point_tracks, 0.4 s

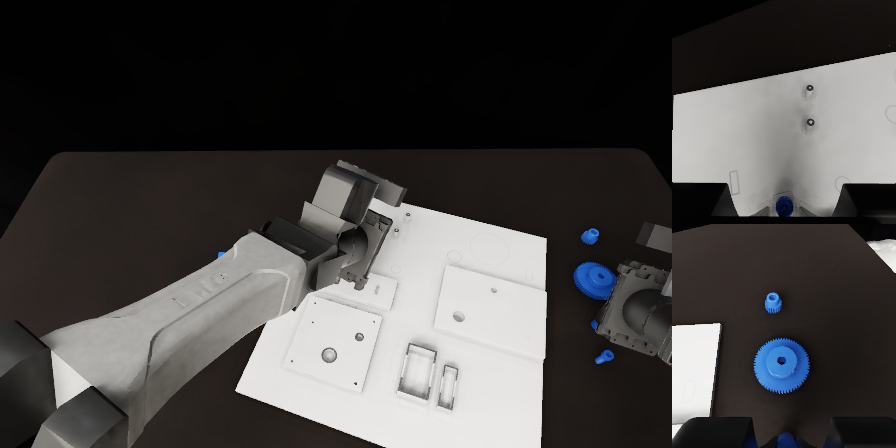R 379 135 557, 27 -10 96, 93 30 -23, 13. L 33 61 626, 37 -4 93, 84 43 -32, 25. Camera 559, -1 -59 -80
0: (648.0, 357.1, 0.442)
1: (593.8, 316.5, 0.561)
2: (619.6, 325.0, 0.553)
10: (326.6, 275.0, 0.515)
11: (369.3, 269.3, 0.619)
12: (344.6, 256.1, 0.633)

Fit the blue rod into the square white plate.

0: (680.8, 336.1, 0.402)
1: (619.8, 297.1, 0.519)
2: (636.7, 302.0, 0.515)
10: (327.9, 263.4, 0.498)
11: (373.7, 254.5, 0.600)
12: (348.1, 241.3, 0.615)
